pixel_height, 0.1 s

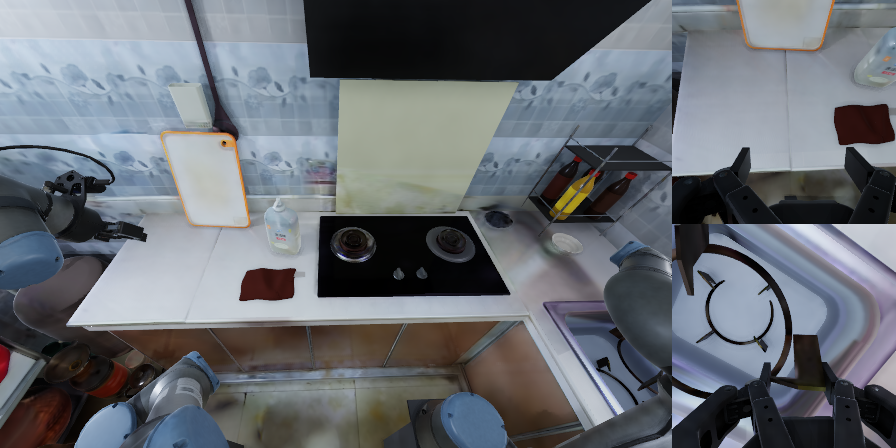R 942 773 325, 0 100 0, -55 0 83, 50. L -516 495 427, 3 88 47, 100 -3 0, 88. Camera 1054, 2 71 70, 100 -2 0

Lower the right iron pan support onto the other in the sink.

R634343231500501500460
